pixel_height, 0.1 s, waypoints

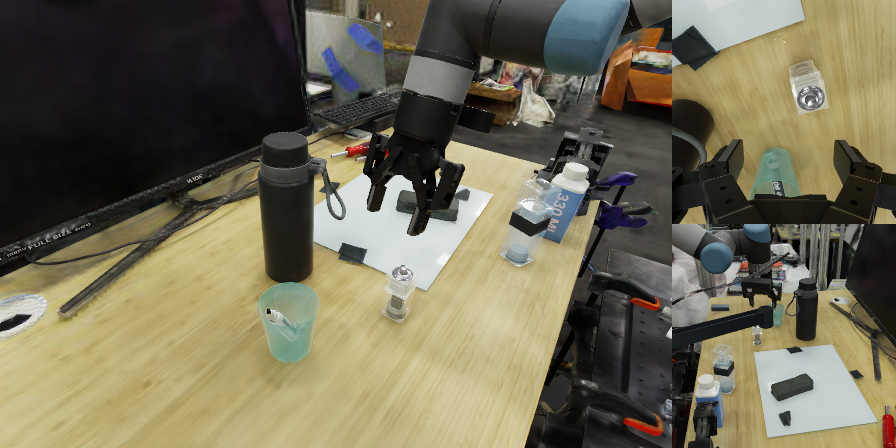R 90 285 454, -21 96 -21, 62 -4 -78, 68. Camera 450, 2 56 83, 100 -4 0

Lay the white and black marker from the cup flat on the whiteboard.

R361227159498485505499
